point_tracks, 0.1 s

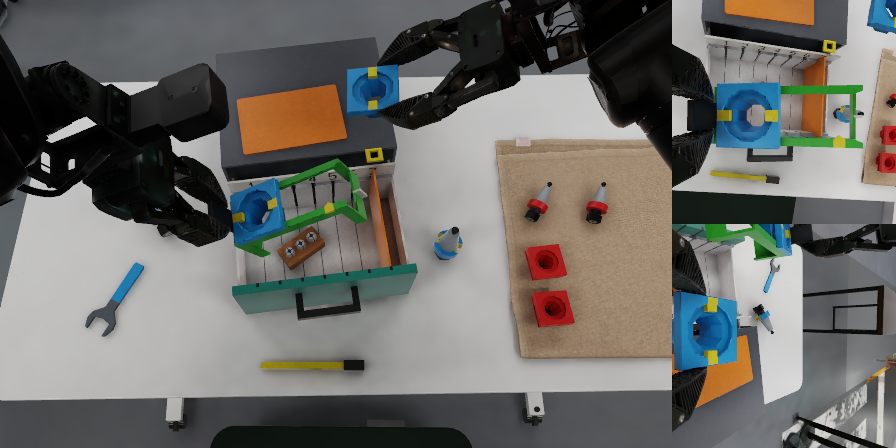R 54 -164 657, -81 19 55, 3 -93 37, 64. L -135 -9 615, 38 30 87, 17 91 -39, 26. Camera 850, -1 -39 -92
0: (472.0, 55.9, 0.591)
1: (379.7, 120.6, 0.641)
2: (379.5, 63.8, 0.672)
10: (148.2, 177.0, 0.510)
11: (221.3, 234.1, 0.606)
12: (217.9, 198.6, 0.624)

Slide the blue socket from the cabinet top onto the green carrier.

0: (487.3, 53.8, 0.566)
1: (392.4, 110.6, 0.625)
2: (390.4, 80.3, 0.641)
10: (148.2, 177.0, 0.510)
11: (220.3, 223.9, 0.611)
12: (218.8, 208.4, 0.619)
